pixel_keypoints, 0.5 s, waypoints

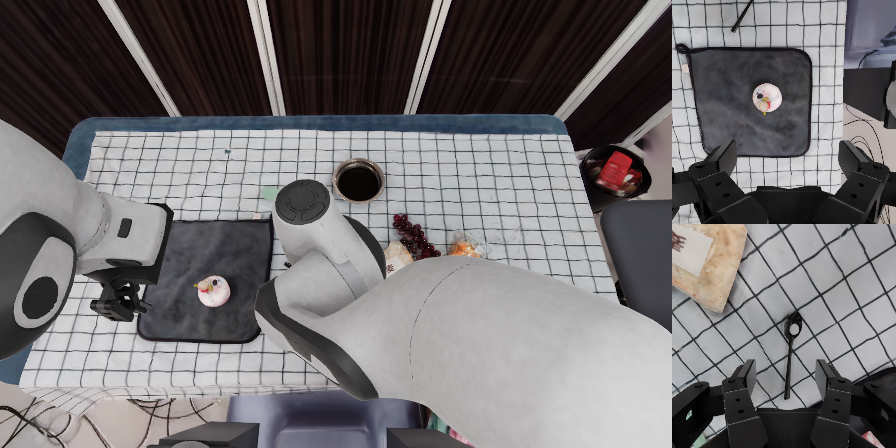R -43 98 749, 0 39 92, -57 75 -32, 52. L -277 78 544, -1 41 91, -4 91 -41, 85. Camera 842, 1 -39 -92

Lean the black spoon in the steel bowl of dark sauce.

R466552597480557582459597582
